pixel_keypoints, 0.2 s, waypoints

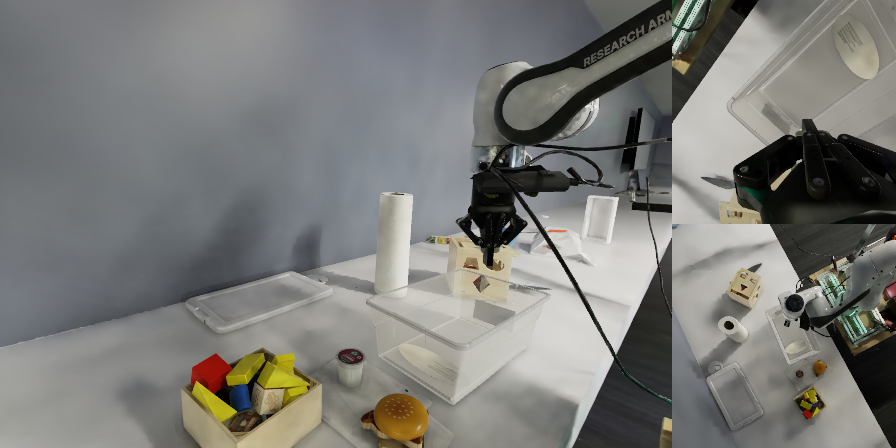R 299 68 641, 4 97 26, -100 2 7, 0. Camera 359, 3 -98 -19

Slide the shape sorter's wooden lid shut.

R665453569667539560655539560
